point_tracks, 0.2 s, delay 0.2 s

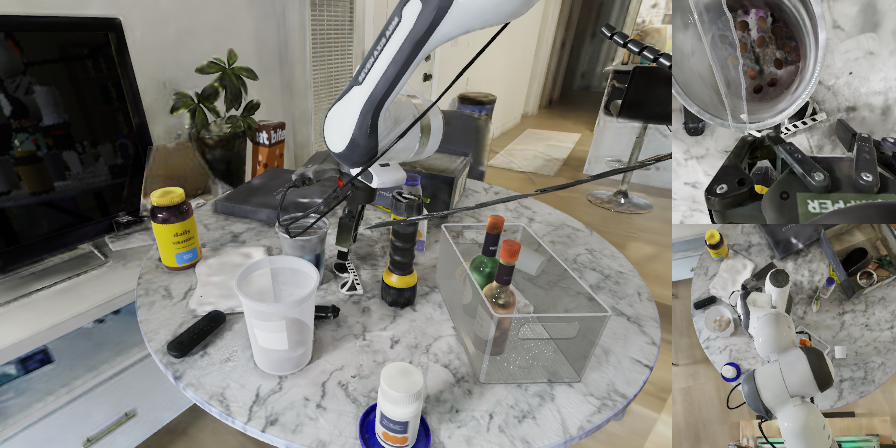R 21 48 771, -15 87 48, 26 -43 86, 69. Camera 444, 0 -89 -45
0: (357.1, 193.8, 0.713)
1: (341.3, 259.6, 0.733)
2: (351.7, 237.7, 0.809)

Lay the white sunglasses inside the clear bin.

0: (355.3, 195.0, 0.715)
1: (339.2, 260.5, 0.735)
2: (349.8, 238.6, 0.811)
